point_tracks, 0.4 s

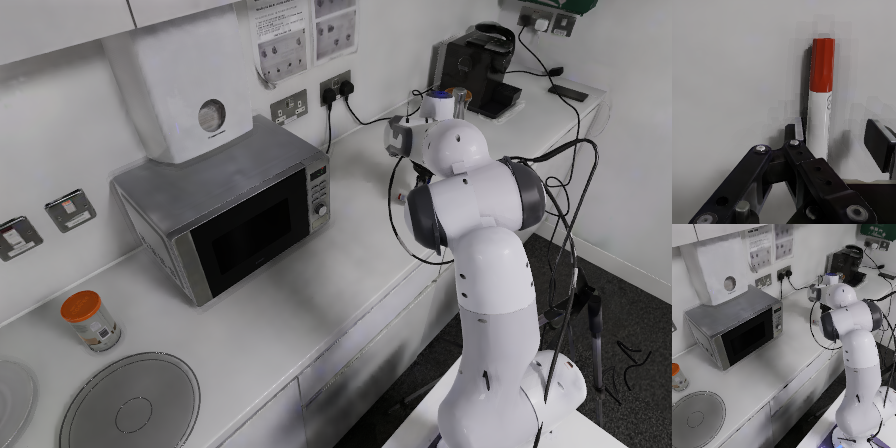R 257 -74 1265, 0 73 68, -37 63 -68, 51. Camera 856, -1 -72 -70
0: (426.2, 167.3, 1.184)
1: (422.9, 193.1, 1.289)
2: (417.5, 206.7, 1.241)

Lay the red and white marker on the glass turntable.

0: (426.2, 168.7, 1.195)
1: (423.0, 193.4, 1.302)
2: (417.6, 207.3, 1.255)
